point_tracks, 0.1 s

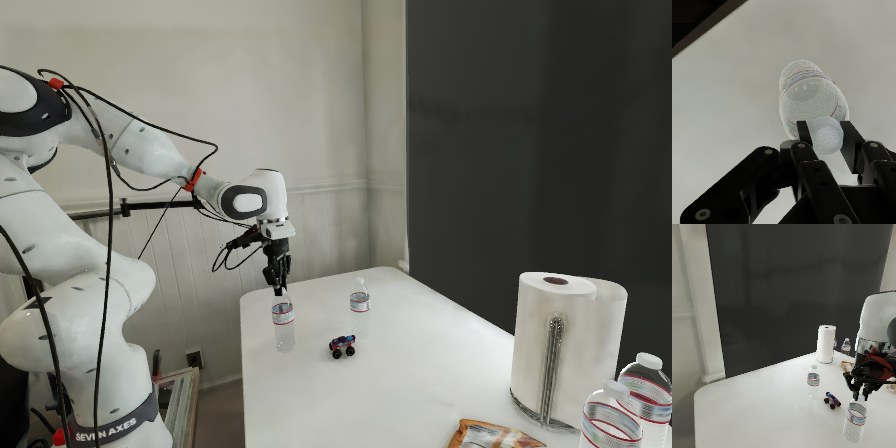R -163 192 795, 6 98 19, 24 -20 95, 28. Camera 533, -5 -98 -19
0: (276.4, 250.2, 0.772)
1: (276.9, 293.1, 0.772)
2: (284.0, 286.1, 0.818)

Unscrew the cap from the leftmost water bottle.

0: (275.7, 257.2, 0.774)
1: (276.8, 298.1, 0.785)
2: (279.9, 295.1, 0.805)
